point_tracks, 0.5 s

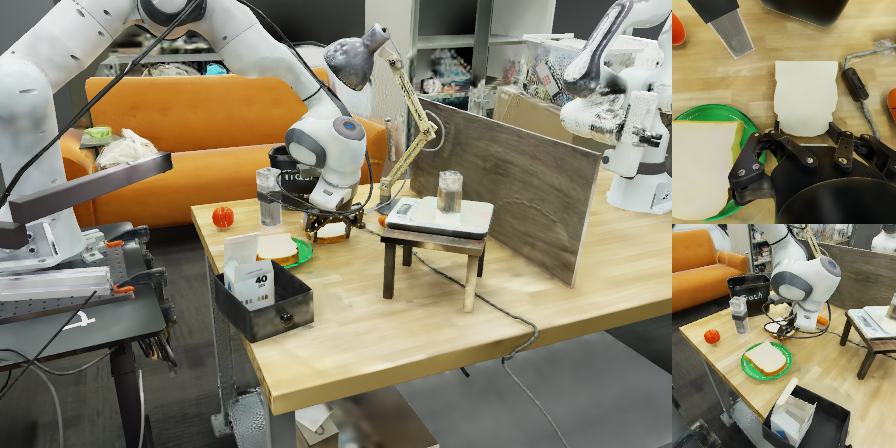R -15 33 1425, -12 68 73, 96 -11 27, 82. Camera 576, 0 -93 -38
0: (336.1, 203.8, 1.338)
1: (310.7, 239.5, 1.412)
2: (349.3, 234.8, 1.439)

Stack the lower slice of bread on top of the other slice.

0: (334.1, 194.3, 1.324)
1: (313.5, 230.2, 1.401)
2: (342.4, 227.0, 1.421)
